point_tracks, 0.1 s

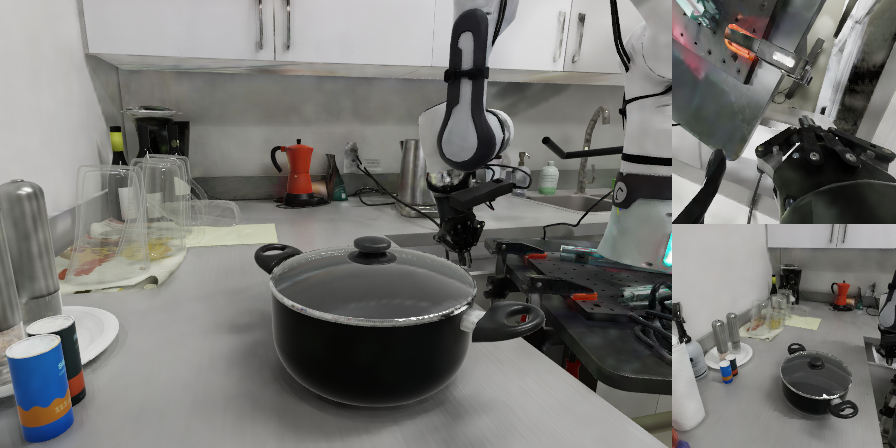R 286 85 870, 25 95 18, -91 29 -31, 0. Camera 282, 0 -97 -23
0: (455.2, 210.6, 0.848)
1: (469.3, 261.3, 0.873)
2: (461.9, 264.2, 0.867)

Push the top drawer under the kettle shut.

0: (454.2, 216.4, 0.851)
1: (469.0, 266.6, 0.876)
2: (461.9, 269.8, 0.869)
